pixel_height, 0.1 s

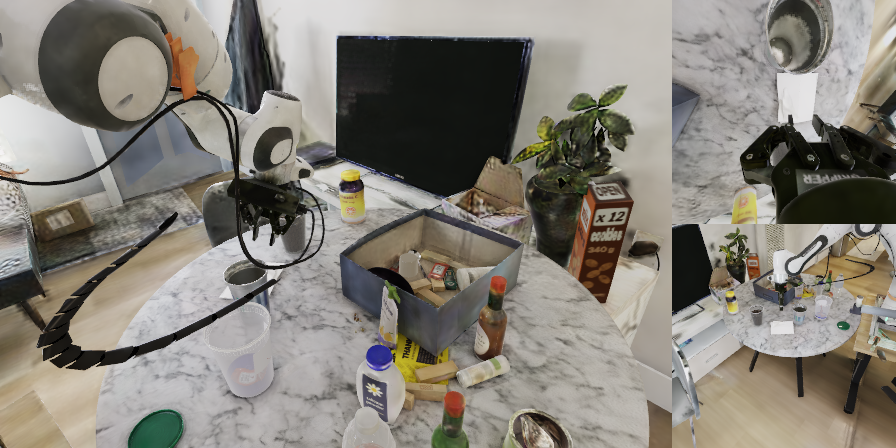R -208 472 805, -28 96 6, -93 -28 21, 40. Camera 604, -4 49 87, 100 8 0

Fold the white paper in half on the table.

R264237136499501498499
